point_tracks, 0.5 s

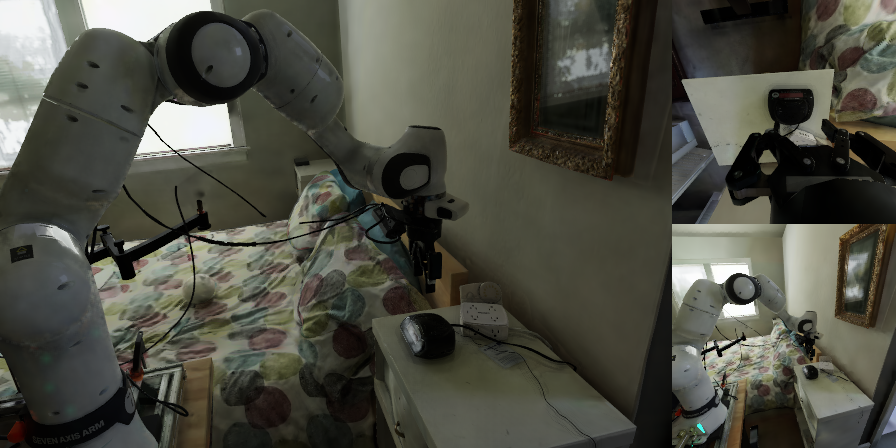R 200 132 914, 8 93 35, -14 -34 93, 72. Camera 602, -6 -94 -33
0: (423.9, 233.1, 0.872)
1: (431.2, 292.1, 0.871)
2: (417.3, 272.9, 0.957)

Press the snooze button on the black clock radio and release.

0: (420.6, 229.3, 0.859)
1: (428.0, 290.8, 0.850)
2: (412.5, 269.7, 0.948)
